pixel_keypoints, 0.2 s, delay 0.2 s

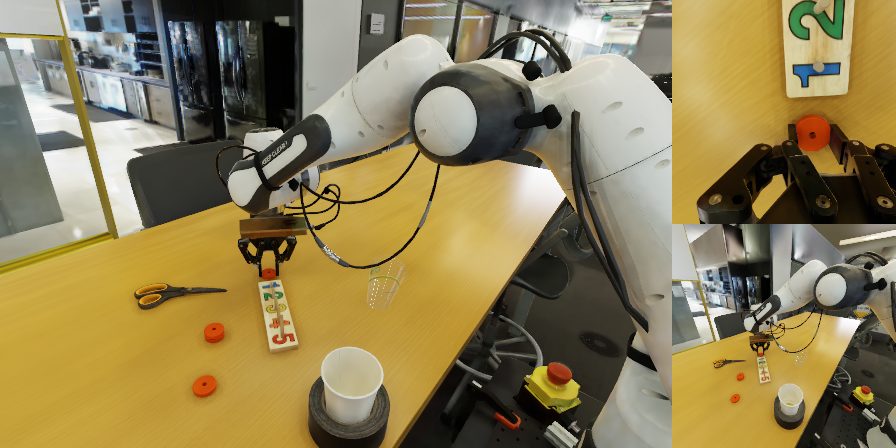R -166 116 886, -5 90 44, -97 6 -23, 37. Camera 516, 5 -90 -44

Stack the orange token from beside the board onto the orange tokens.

R429480464435548462427549471
